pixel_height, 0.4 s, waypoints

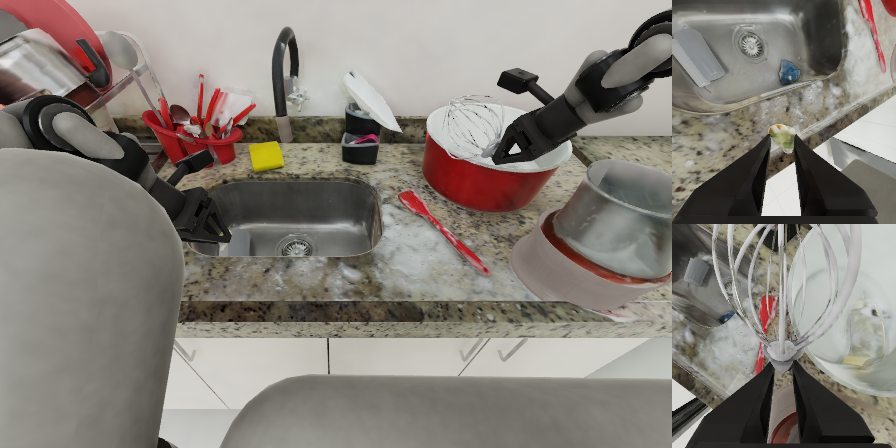R 301 298 468, -30 87 40, 83 3 56, 20. L -194 374 340, 48 86 18, 86 -42 -28, 27. Base. Camera 476, 0 71 71, 100 0 0

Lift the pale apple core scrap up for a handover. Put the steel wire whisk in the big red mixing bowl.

R503137168498493494494 L286220112508506470494 B500500500
